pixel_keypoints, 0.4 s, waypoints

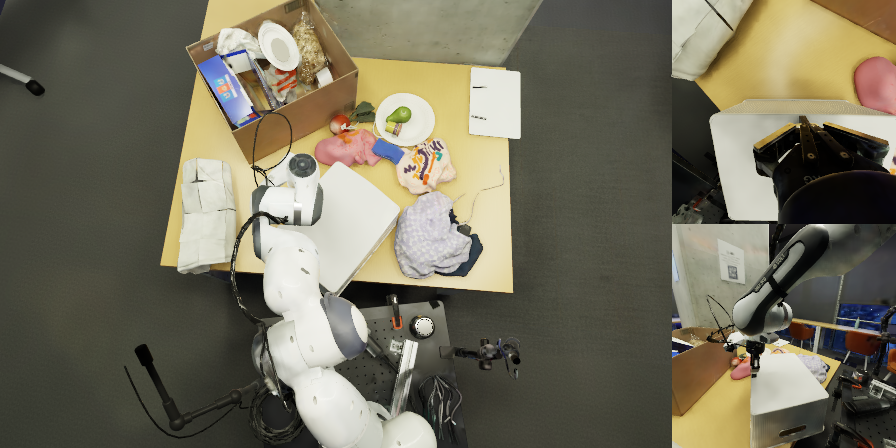R -105 -74 1317, -7 20 98, 60 -77 20, 0. Camera 1428, 0 -25 -97

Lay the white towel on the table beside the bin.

R469462520467479519471472518
